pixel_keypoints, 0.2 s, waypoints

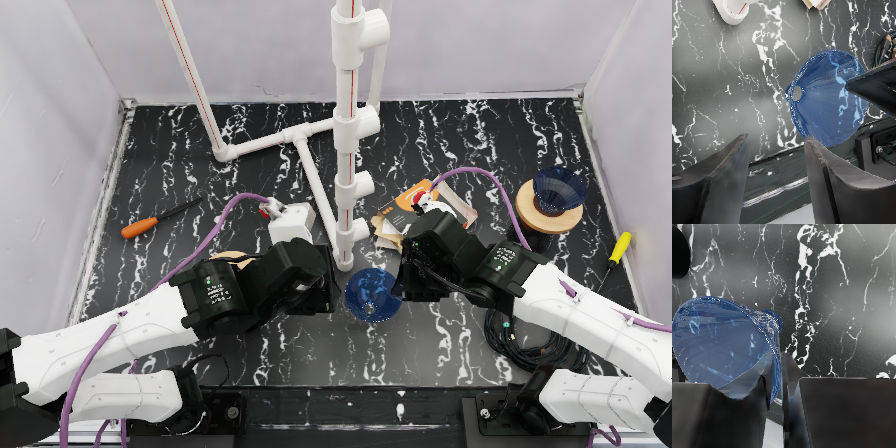R 105 108 873, -41 4 91, 91 6 40, 4. L -20 102 819, 42 -18 89, 90 -5 -43, 40. Camera 976, -2 -50 -86

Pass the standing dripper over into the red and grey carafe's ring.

R604604500557595501567595499 L458636502513594500476595502
